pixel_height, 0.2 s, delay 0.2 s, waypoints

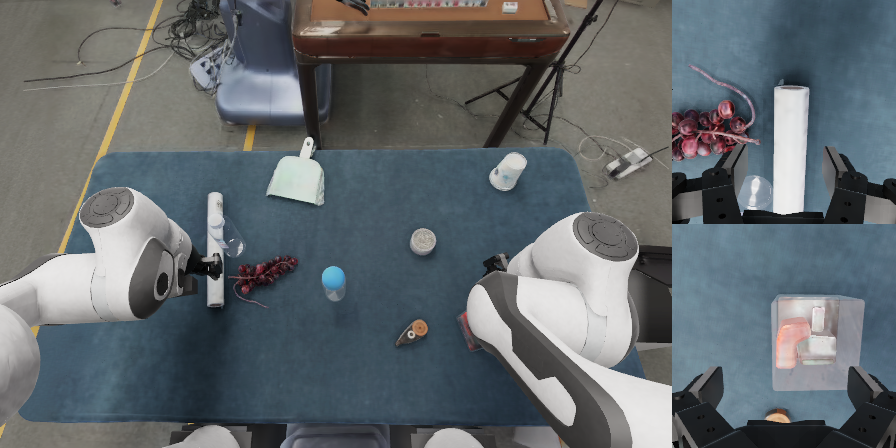R 298 717 163, 0 100 -1, 27 -1 -96, 85. L -314 737 227, 0 100 1, -99 0 -15, 52. Camera 870, -3 90 43, 100 3 0

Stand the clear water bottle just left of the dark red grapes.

R498302153501500500501 L193250211499501500501
